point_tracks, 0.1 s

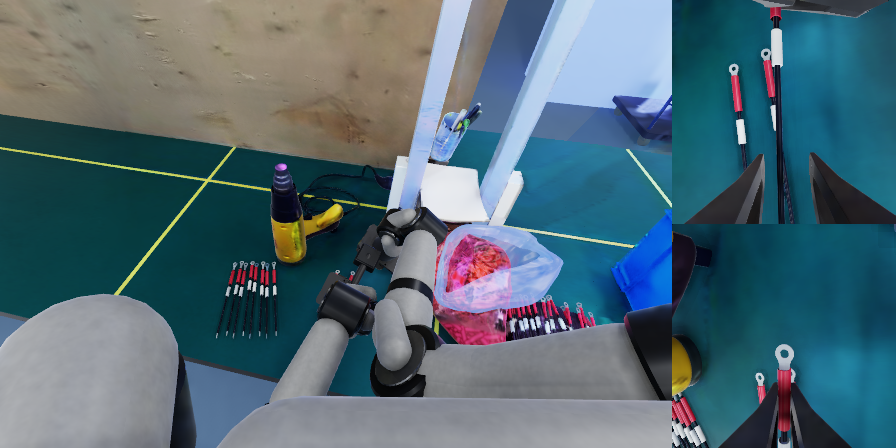R 75 79 796, -32 30 90, 79 61 8, 7. L 27 155 714, 8 15 99, 88 45 -14, 28. Base. Camera 690, 2 -70 -71
0: (390.8, 245.2, 0.688)
1: (362.9, 253.7, 0.795)
2: (371.7, 260.5, 0.797)
10: (345.6, 300.4, 0.596)
11: (358.6, 301.5, 0.711)
12: (338.6, 290.6, 0.718)
base: (0.000, 0.000, 0.000)

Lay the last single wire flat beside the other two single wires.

0: (390.8, 245.2, 0.688)
1: (364.0, 254.6, 0.795)
2: (370.5, 259.6, 0.797)
10: (345.3, 299.8, 0.593)
11: (359.6, 301.6, 0.707)
12: (339.0, 290.7, 0.715)
base: (0.000, 0.000, -0.001)
